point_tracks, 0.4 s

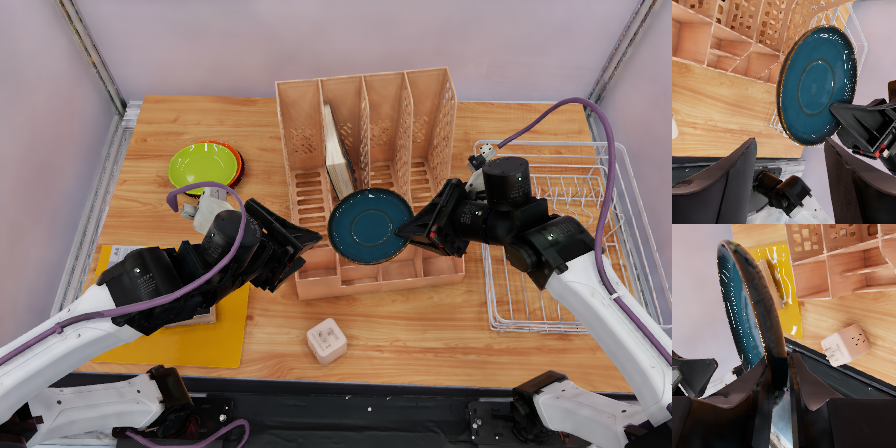R 111 10 816, -65 -14 74, 59 52 62, 11. L -50 34 762, 44 -32 84, 49 -69 -53, 46. Camera 961, -1 -52 -86
0: (471.8, 243.7, 0.727)
1: (401.8, 225.4, 0.806)
2: (411.9, 235.5, 0.825)
10: (255.5, 281.6, 0.662)
11: (312.7, 232.2, 0.745)
12: (292.0, 262.1, 0.780)

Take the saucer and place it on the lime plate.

0: (471.4, 242.6, 0.725)
1: (403.3, 226.5, 0.809)
2: (409.8, 233.1, 0.821)
10: (255.5, 281.4, 0.661)
11: (312.8, 231.8, 0.744)
12: (291.9, 262.1, 0.780)
